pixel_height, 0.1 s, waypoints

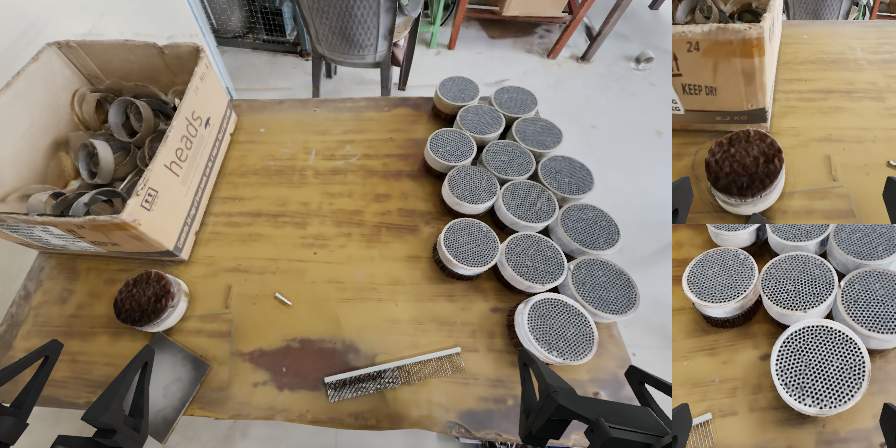R 221 328 3, 10 64 76, 99 4 -16, 99. L -259 303 16, 5 37 93, 100 0 -5, 100. Camera 443, -5 89 46, 100 6 0

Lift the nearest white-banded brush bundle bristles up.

R579331083443515510500 L096356140500500500499
